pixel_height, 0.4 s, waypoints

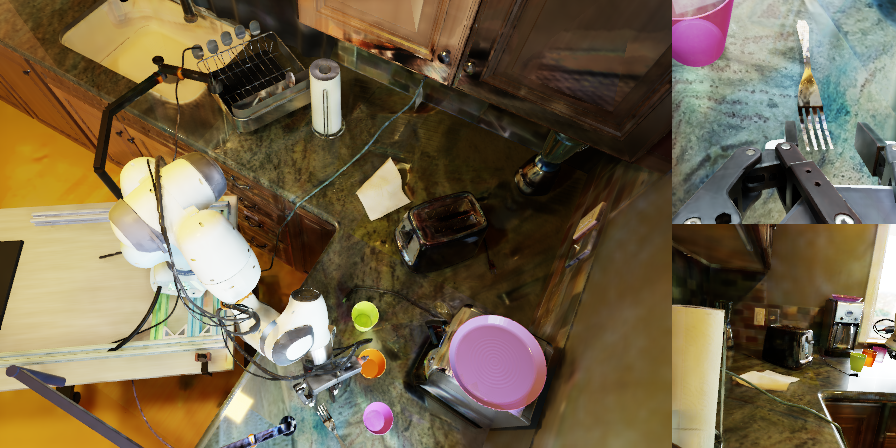R -7 1224 88, 12 78 -61, -87 -21 -44, 48. Camera 1281, 2 89 45, 100 -2 0

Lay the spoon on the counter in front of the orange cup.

R323401063499500501499
